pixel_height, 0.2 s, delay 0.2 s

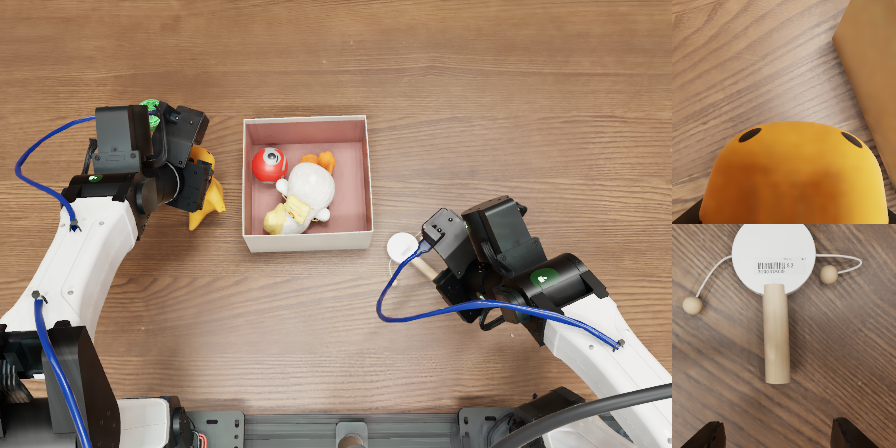R 173 804 188, -21 94 27, 73 -3 69, 39. L -200 793 339, 20 84 50, 95 -3 -32, 48. Camera 895, 1 95 31, 100 -1 0

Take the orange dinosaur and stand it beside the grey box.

R448276073500499501500 L192173100499499501528
